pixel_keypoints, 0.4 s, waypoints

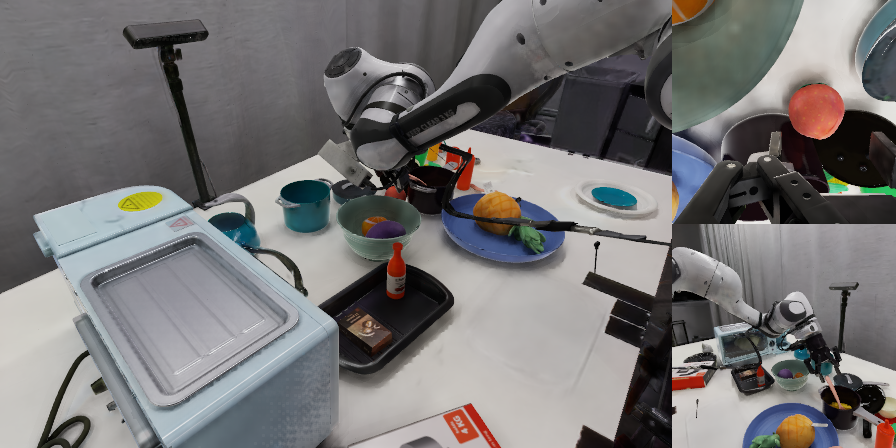R 124 -100 918, 33 47 82, -58 -58 57, 67. Camera 498, -1 -84 -54

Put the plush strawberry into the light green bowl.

R547417563572476556546445557
